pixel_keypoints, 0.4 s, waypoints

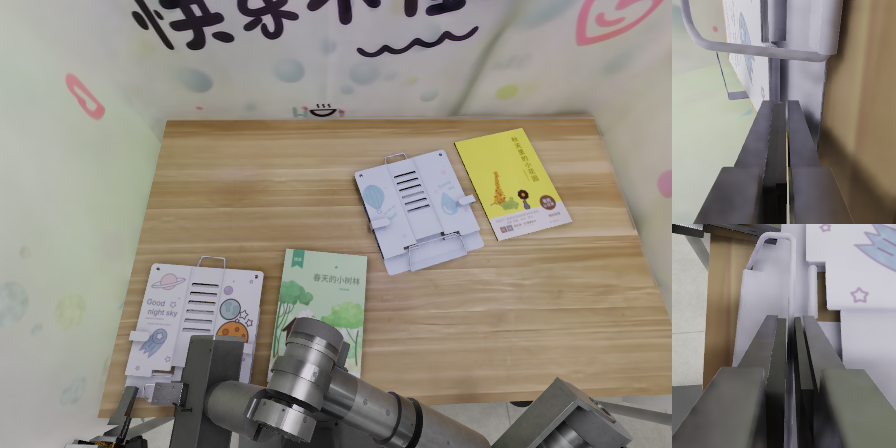R -246 254 527, -67 24 71, 5 -93 36, 3. L -336 279 551, 3 -78 62, -5 62 78, 0. Camera 640, 4 -35 -94

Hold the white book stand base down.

R367791459335780467339760464
